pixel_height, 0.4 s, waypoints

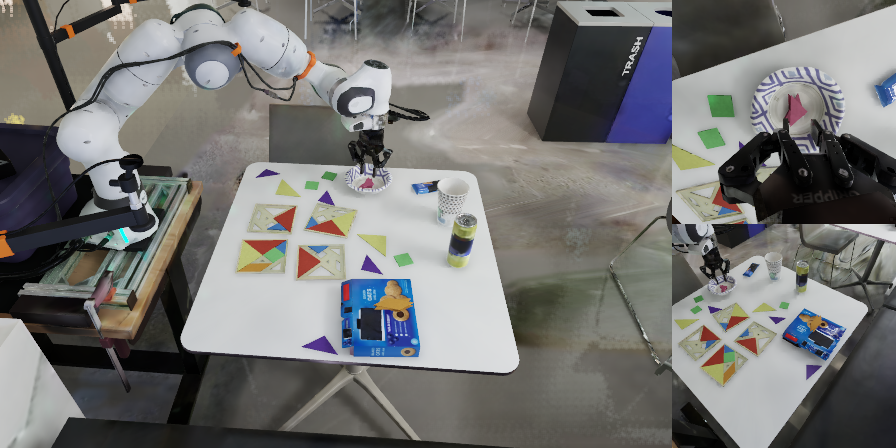R 99 859 1251, -3 100 0, 92 3 -39, 37. Camera 920, 0 65 76, 100 0 0

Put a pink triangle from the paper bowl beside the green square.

R370181024500496497501
